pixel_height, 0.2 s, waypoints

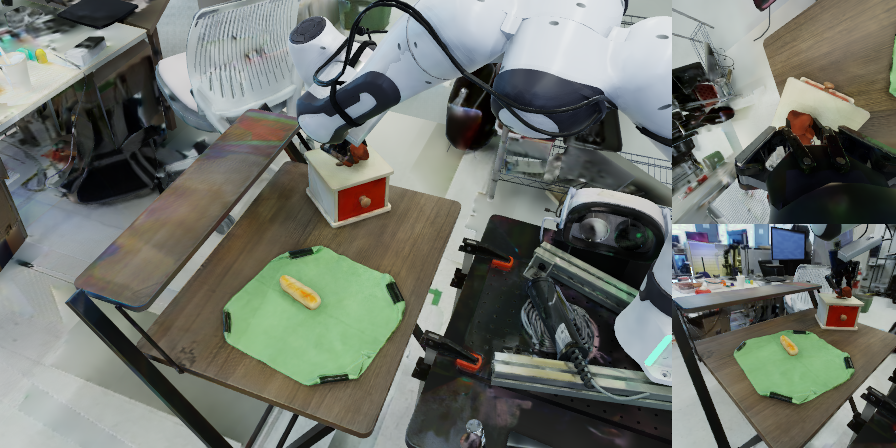R 43 728 1066, 26 91 31, -61 41 -68, 41. Camera 874, 0 66 75, 100 0 0

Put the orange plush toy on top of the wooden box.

R352154139497501502460
